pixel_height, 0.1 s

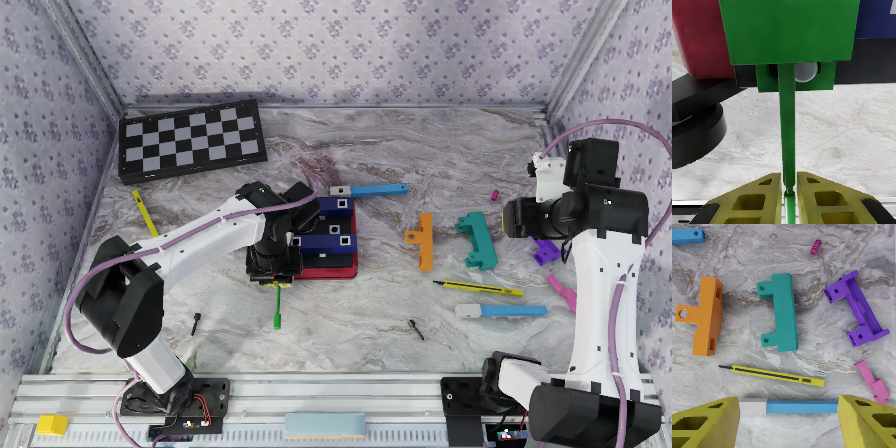R 332 696 413, -1 88 47, 100 0 2, 50. L -113 854 367, 0 100 -9, 100 0 2, 5. Camera 953, 0 86 50, 100 0 0

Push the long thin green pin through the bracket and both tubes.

R530221257500500500501 L278286099502500501495
